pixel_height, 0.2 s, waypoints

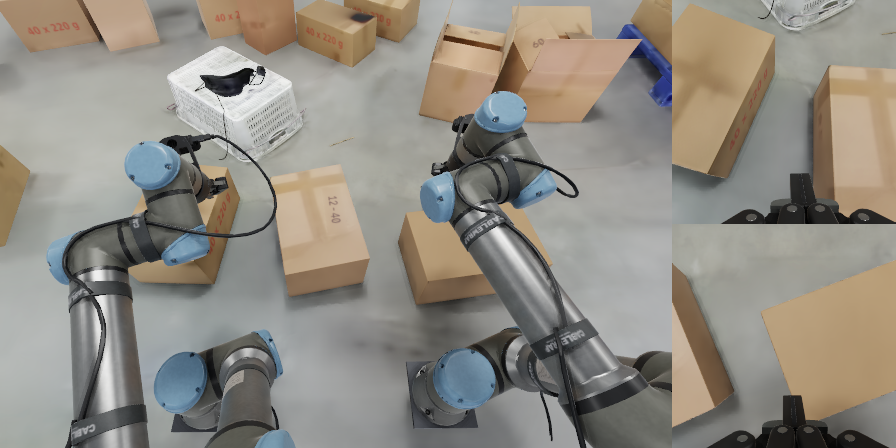R 291 679 583, 4 95 30, 98 3 -21, 0. L -304 661 540, -6 85 53, 96 -9 26, 0. Camera 1222, 0 83 56, 100 0 0

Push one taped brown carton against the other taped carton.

R446185535498504501500 L216196551501495498499
